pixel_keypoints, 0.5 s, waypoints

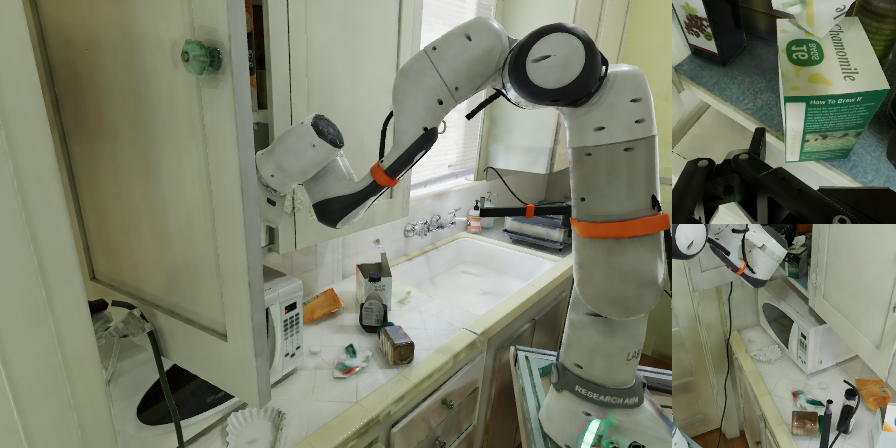R -280 15 759, -79 49 37, 25 -29 92, 83. Camera 684, 0 -95 -30

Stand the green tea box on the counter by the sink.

R375469521317528519353503523
